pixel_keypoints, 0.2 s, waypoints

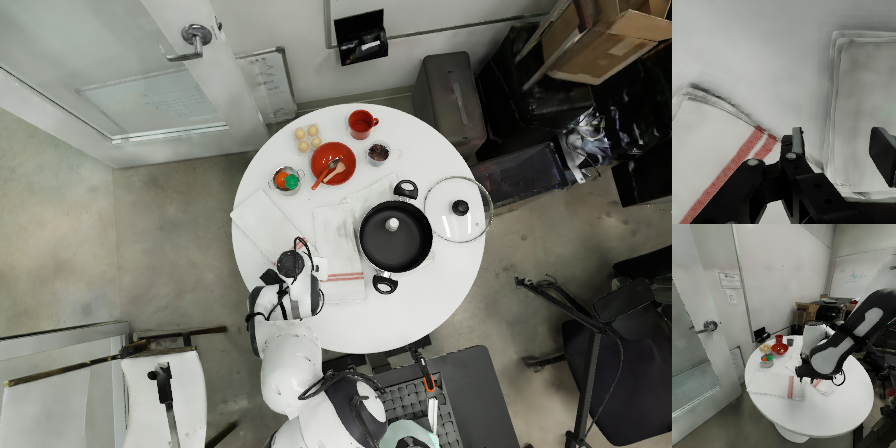R -106 156 1212, 1 19 98, -67 -72 14, 49. Camera 1287, -1 -17 -99

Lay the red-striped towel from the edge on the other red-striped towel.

R464563530475580528460554528
